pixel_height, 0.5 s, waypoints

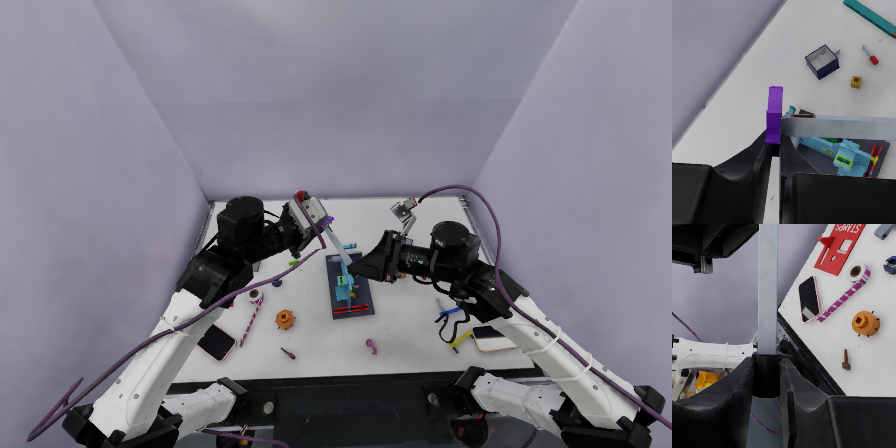R 41 493 272, -91 22 35, 38 78 50, 20. L -38 471 359, 76 25 60, 52 30 -80, 8. Camera 878, 0 79 62, 100 0 0

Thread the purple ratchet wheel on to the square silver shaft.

R356266386501501500487 L321231404498501498492
